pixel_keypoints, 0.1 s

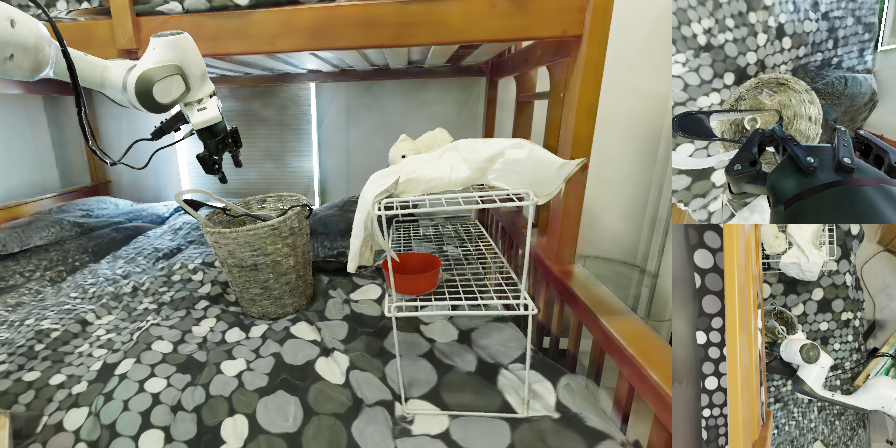R -270 -131 1021, 19 73 66, 38 -67 63, 65. Camera 504, -2 -96 -28

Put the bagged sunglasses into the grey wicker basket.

R377362500386440497405408503
